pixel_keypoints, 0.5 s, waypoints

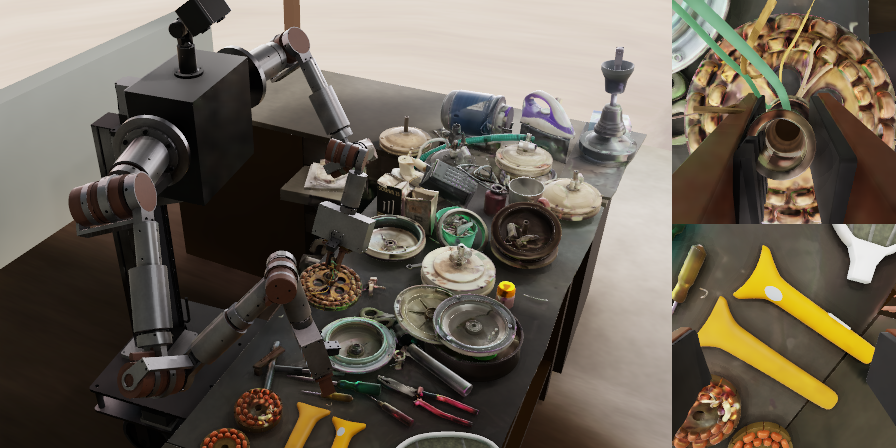R -28 316 1544, 26 84 47, 28 40 -87, 72. L -7 102 1928, -25 92 31, -87 -35 35, 16. Camera 1313, 0 -83 -56

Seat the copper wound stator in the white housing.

R469662500480711500492749500 L505459486492525481499529484
